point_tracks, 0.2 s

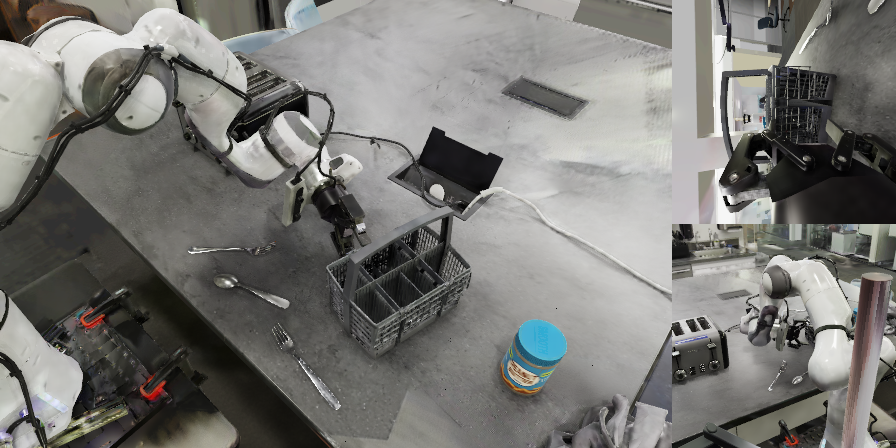R 51 64 904, 42 79 -45, -14 54 83, 88. Camera 765, 0 -70 -72
0: (336.6, 208.9, 0.958)
1: (368.1, 243.1, 0.859)
2: (357.5, 270.1, 0.949)

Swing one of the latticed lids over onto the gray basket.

0: (337.6, 211.2, 0.947)
1: (369.9, 245.5, 0.849)
2: (359.9, 272.7, 0.938)
